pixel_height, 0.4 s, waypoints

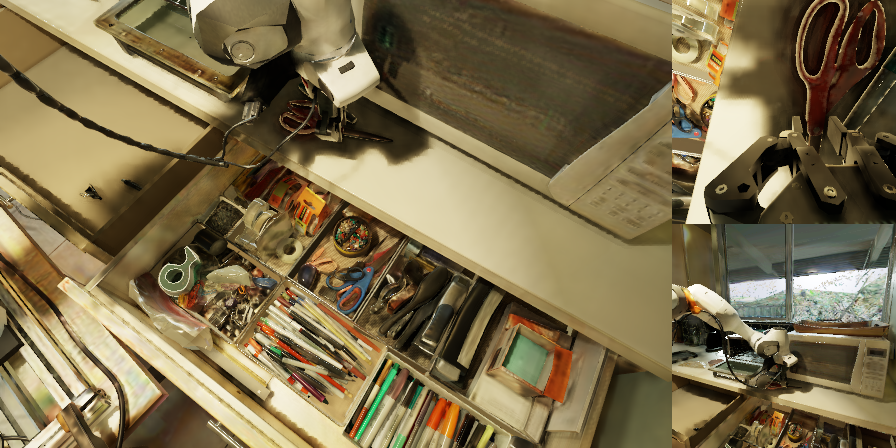R 1 500 445, 10 99 14, 22 -16 96, 32. Camera 757, 0 89 45, 100 0 0

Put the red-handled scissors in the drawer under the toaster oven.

R338128257500500500468
